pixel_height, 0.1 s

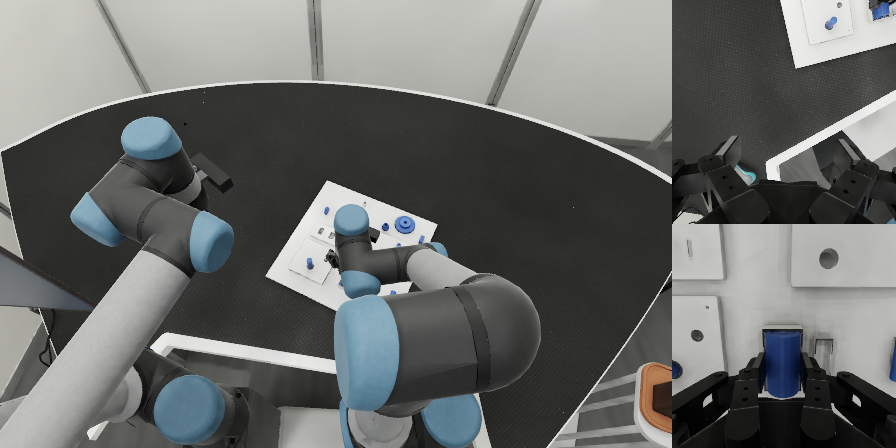R 23 1006 442, 0 100 -1, 89 -1 -45, 31. L -286 724 417, 0 100 0, 74 0 -68, 85. Camera 1051, -1 86 52, 100 2 0

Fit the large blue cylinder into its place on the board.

R350275045501500500515
